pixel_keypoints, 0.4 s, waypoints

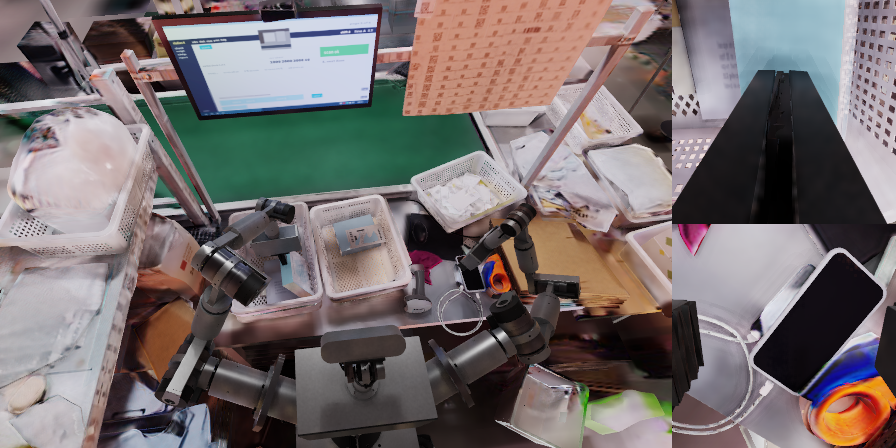R 471 122 1227, -2 37 93, 72 -63 27, 72. L -173 119 1162, 7 55 83, 99 -16 3, 0. Camera 1290, -3 -55 -84

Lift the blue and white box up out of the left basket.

R647536500624564500640539500 L459521500465547501460549500
